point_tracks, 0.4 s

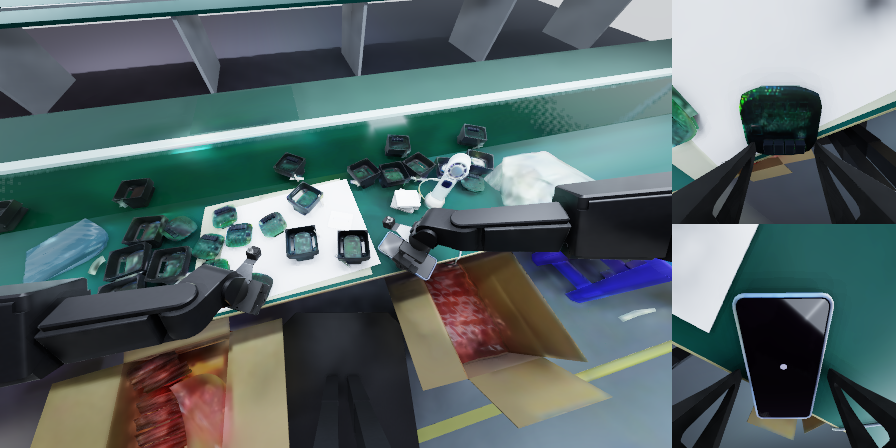R 216 88 564, 0 49 87, 60 -69 40, 99. L -221 191 490, 0 48 87, 97 22 -12, 66. Base. Camera 551, 0 -49 -87
0: (424.5, 235.7, 0.460)
1: (398.7, 268.9, 0.541)
2: (416.7, 238.9, 0.588)
10: (228.2, 288.8, 0.385)
11: (266.6, 301.6, 0.485)
12: (236.2, 293.0, 0.495)
base: (0.000, 0.000, 0.000)

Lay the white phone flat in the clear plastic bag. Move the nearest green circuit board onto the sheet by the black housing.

0: (424.5, 235.8, 0.460)
1: (401.2, 264.7, 0.547)
2: (414.4, 242.6, 0.582)
10: (228.3, 288.8, 0.385)
11: (261.5, 300.2, 0.486)
12: (241.2, 294.4, 0.493)
